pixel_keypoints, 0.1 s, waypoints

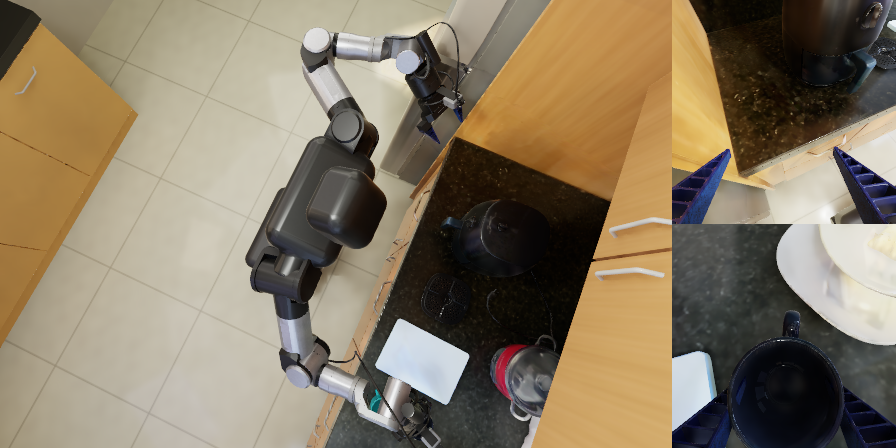R 263 632 1210, 45 58 68, -70 70 -13, 81. L 366 -300 1231, 58 68 45, -72 68 -10, 103. Camera 1353, 0 -19 -98

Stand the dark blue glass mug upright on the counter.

R570784500592781499573814500
